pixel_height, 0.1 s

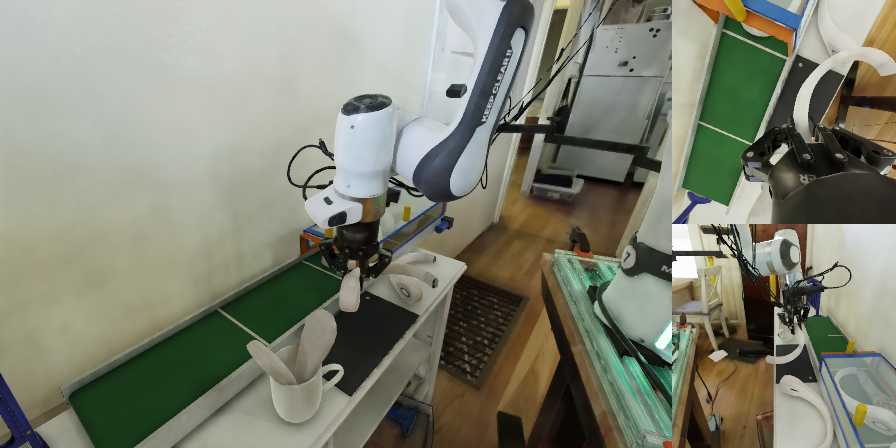R 35 373 541, -3 99 17, 96 7 -26, 29. Camera 514, 0 42 91, 100 0 0

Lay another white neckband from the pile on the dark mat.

R332310089505469493471
